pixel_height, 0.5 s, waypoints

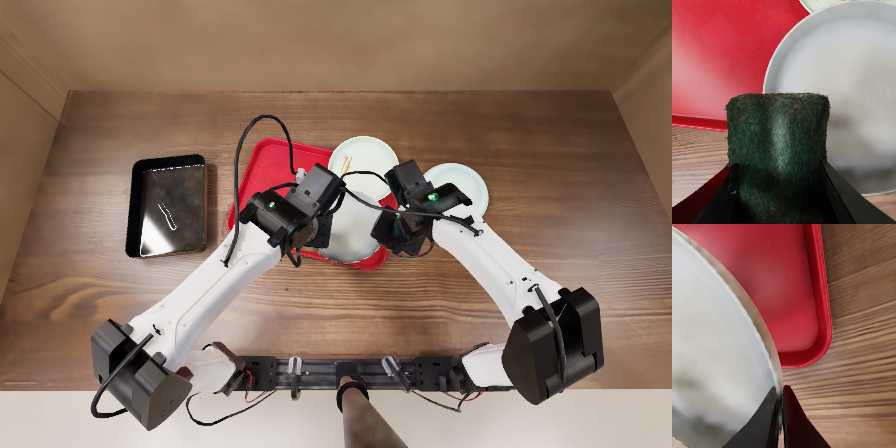R 101 756 241, -27 96 5, 84 26 -47, 3. L -56 687 249, 4 94 34, 99 1 -15, 44. Camera 866, 0 94 35, 100 0 0

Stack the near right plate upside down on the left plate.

R404216160522470460497 L309228177500500501494
